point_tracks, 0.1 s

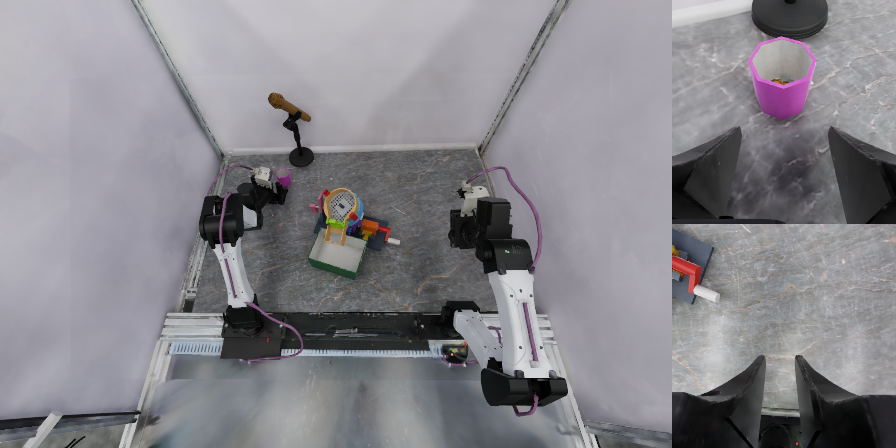R 335 25 813, 0 -27 96, 100 -9 -2, 27. L -237 -150 1177, 37 -68 63, 93 29 -23, 73. Camera 971, -5 -50 -87
0: (476.0, 248.0, 0.698)
1: (447.5, 233.7, 0.814)
2: (464.3, 232.3, 0.813)
10: (261.7, 205.9, 1.101)
11: (287.7, 189.9, 1.166)
12: (267.4, 184.0, 1.188)

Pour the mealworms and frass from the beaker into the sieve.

0: (476.1, 247.9, 0.697)
1: (447.6, 233.6, 0.813)
2: (464.5, 232.2, 0.812)
10: (261.5, 203.0, 1.097)
11: (287.6, 186.1, 1.157)
12: (267.0, 179.6, 1.177)
